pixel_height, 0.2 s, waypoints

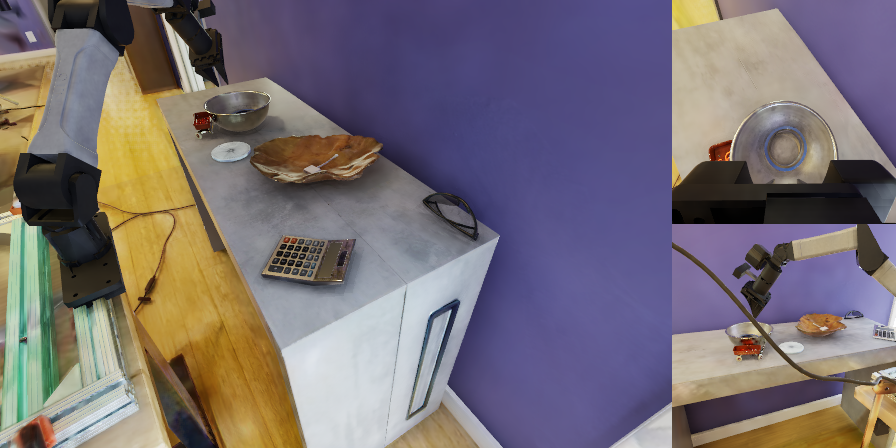R -326 285 970, 16 77 62, 98 -19 -2, 26. Camera 433, -2 64 77, 100 4 0

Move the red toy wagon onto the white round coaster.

R203085150489484506501
